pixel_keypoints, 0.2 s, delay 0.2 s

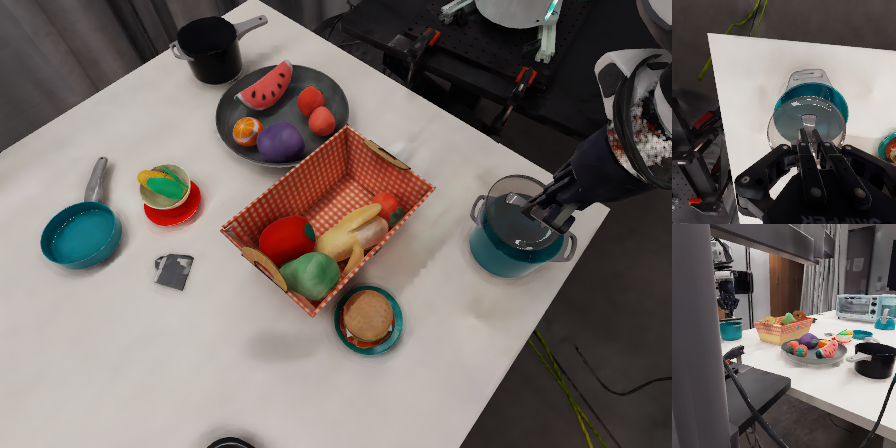R 268 -21 488, -9 30 95, -60 74 -29, 12. Camera 550, 0 -45 -89

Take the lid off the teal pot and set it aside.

R792392423715454438709471445
